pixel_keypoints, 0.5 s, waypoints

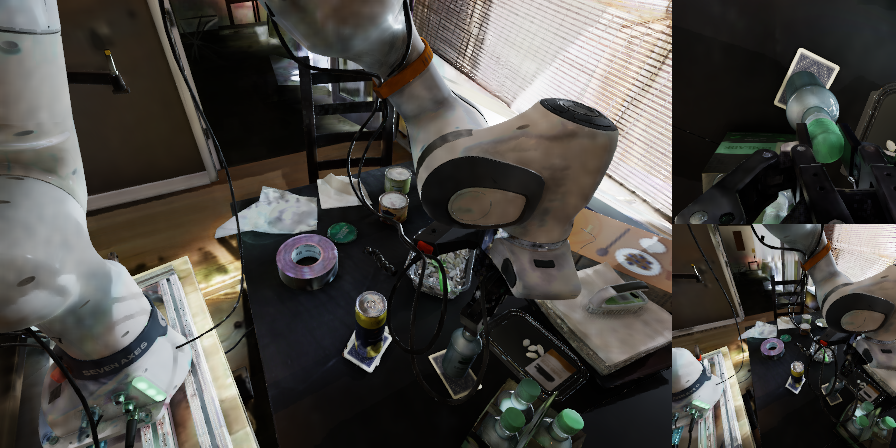R 226 157 527, 1 76 65, 72 -45 53, 26. Camera 647, -3 -75 -66

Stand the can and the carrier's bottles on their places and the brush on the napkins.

R658584523634660535640649509
